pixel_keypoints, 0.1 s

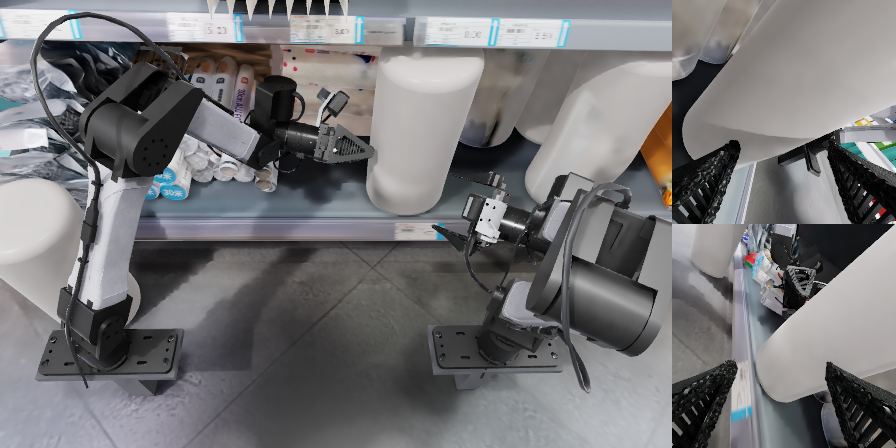R 196 -37 771, -82 -35 45, 29 -94 -18, 94. L 53 -131 818, 98 21 4, 1 11 -99, 94. Camera 721, 4 -58 -81

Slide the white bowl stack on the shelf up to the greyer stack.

R662520513584538504600445503 L467377474538394494527381488
